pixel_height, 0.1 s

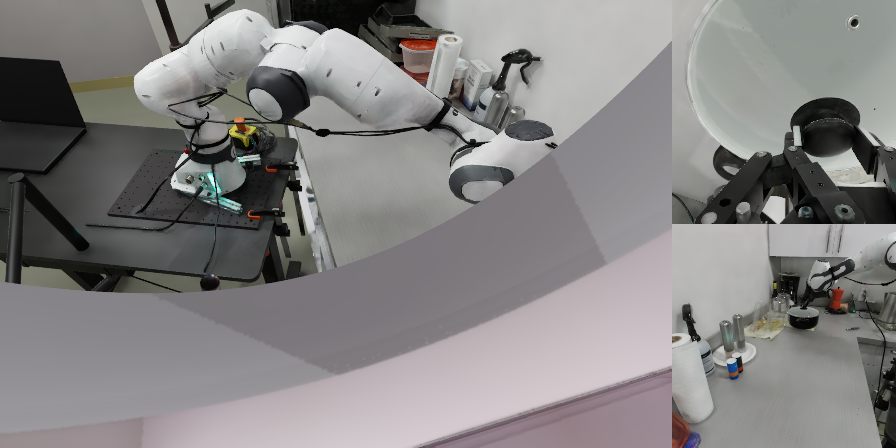R 437 637 404, 36 91 -20, 49 0 87, 45. Camera 795, 0 77 64, 100 0 0

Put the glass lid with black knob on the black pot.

R535269154500500499521
